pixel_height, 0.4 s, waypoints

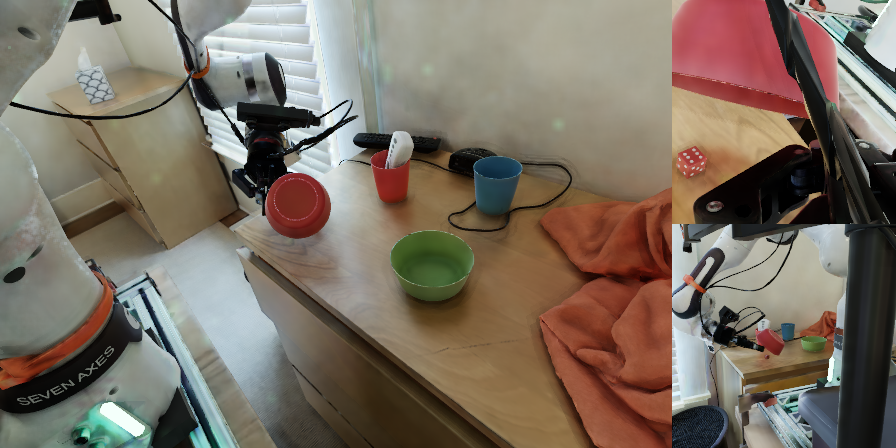R -189 376 556, 7 28 -96, -94 -31 -16, 1. Camera 442, -10 61 79, 99 16 0

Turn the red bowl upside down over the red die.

R270216043499501498499
